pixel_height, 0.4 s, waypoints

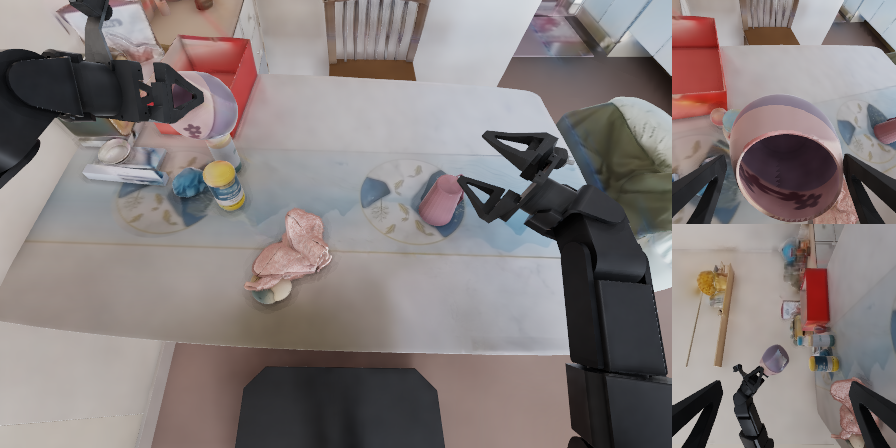R 227 357 323, -75 1 67, 1 100 0, 99. L -235 284 380, 42 59 70, 91 -23 -35, 91. Base. Camera 573, 1 86 50, 100 -1 0

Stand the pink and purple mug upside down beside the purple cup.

R451163218500511500501 L266099301542524480490 B500500500
